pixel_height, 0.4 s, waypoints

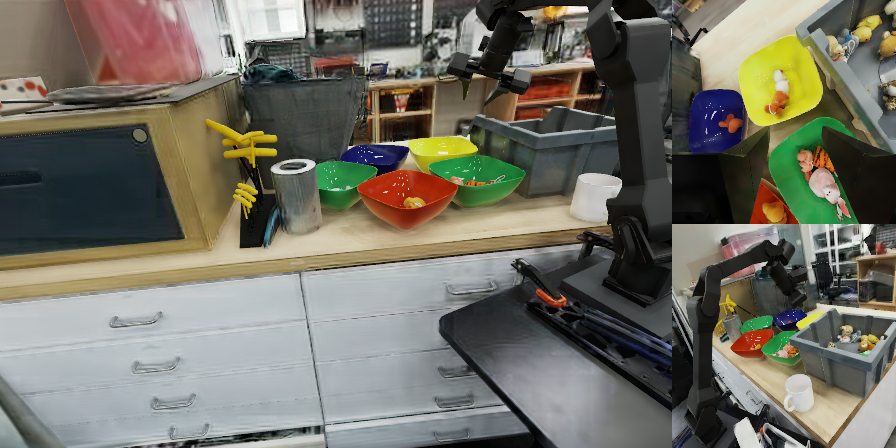R 348 152 888, -11 86 50, 89 31 -34, 49. Camera 393, -4 48 87, 100 8 0

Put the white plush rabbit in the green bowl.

R488096234511529541500
